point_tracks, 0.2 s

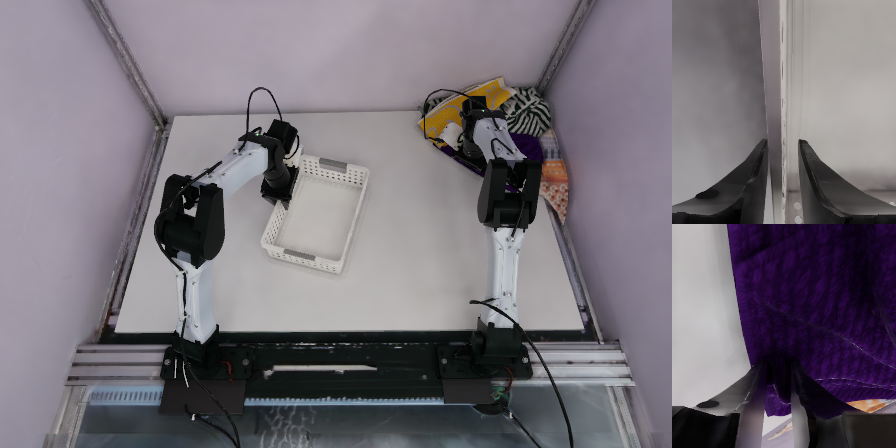R 420 -161 1153, 27 23 94, 58 -81 3, 11. L -142 -57 1068, 9 28 96, 96 23 -16, 18. Camera 953, -3 -50 -87
0: (486.8, 150.7, 1.041)
1: (480.3, 171.8, 1.153)
2: (486.5, 162.9, 1.154)
10: (271.2, 185.8, 0.954)
11: (289.1, 204.0, 1.065)
12: (275.5, 200.8, 1.071)

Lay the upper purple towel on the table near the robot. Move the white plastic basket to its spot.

0: (484.8, 155.8, 1.054)
1: (478.6, 175.3, 1.166)
2: (482.5, 169.7, 1.167)
10: (271.3, 185.7, 0.953)
11: (286.0, 203.3, 1.067)
12: (278.9, 201.6, 1.070)
